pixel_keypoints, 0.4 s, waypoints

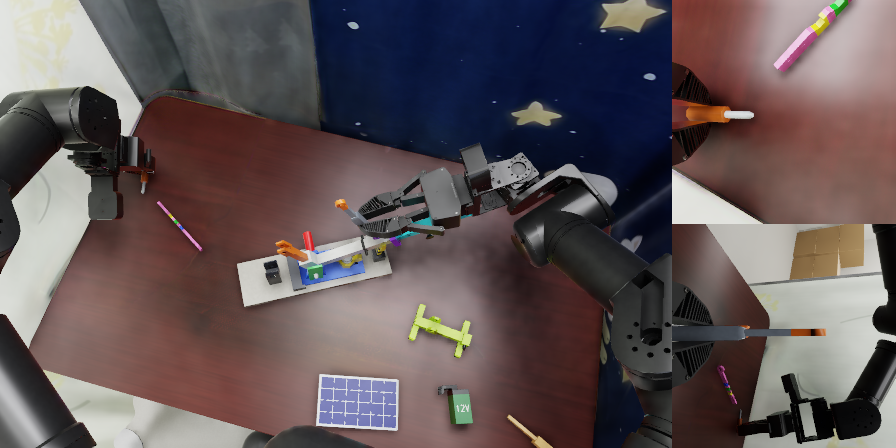R 47 -4 818, -95 27 13, -22 -91 34, 12. L -388 -114 1061, 1 9 100, -100 1 1, 13. Camera 969, 0 -36 -93

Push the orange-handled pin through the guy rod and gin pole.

R605464500531505502528488497 L320401385345421399356419397
